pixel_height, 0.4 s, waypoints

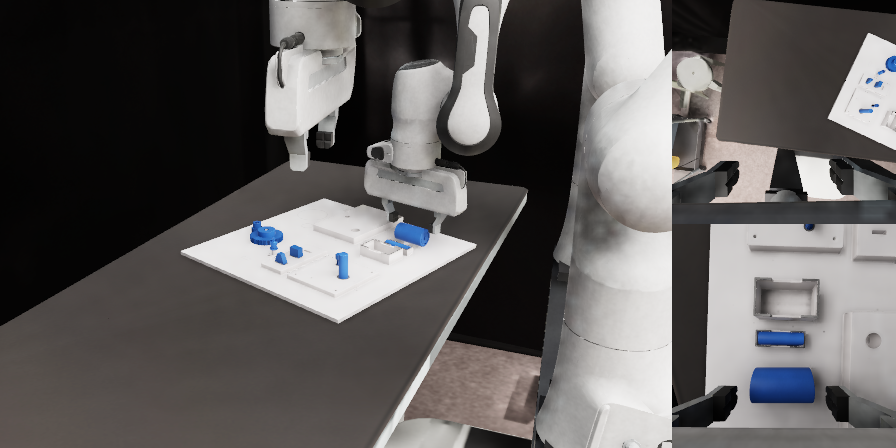R 139 482 1237, 0 100 0, -76 0 64, 78. L -25 214 772, -1 100 -1, 27 1 96, 78. Camera 530, 0 37 93, 100 0 0

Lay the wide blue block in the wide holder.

R413225040500500500499
